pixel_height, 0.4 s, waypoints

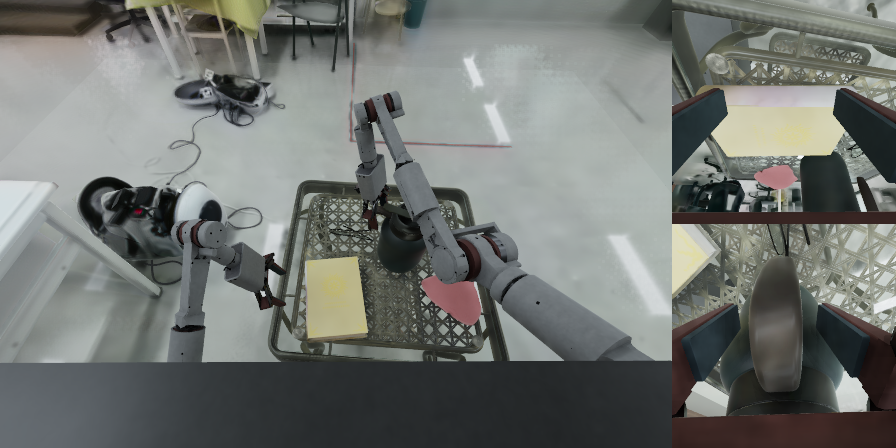R 126 667 493, 23 96 -14, 50 1 87, 61. L -137 724 303, 42 91 4, -9 0 100, 78. Base. Head 0 55. Camera 819, 0 82 58, 100 0 0

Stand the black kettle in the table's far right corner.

R380218152500500500459 L283289095500500500500 B500500500 E500500
